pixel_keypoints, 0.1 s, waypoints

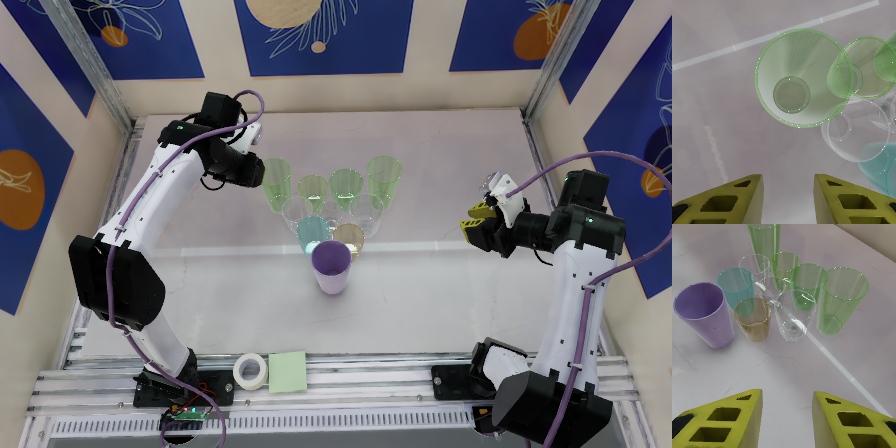R 240 -7 786, -67 -17 72, 61 -68 40, 25. L -184 -104 930, 20 11 97, 95 22 -22, 24. Camera 948, -2 -51 -86

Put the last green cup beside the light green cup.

R698512501627505502637482499 L372430458418443455399431462
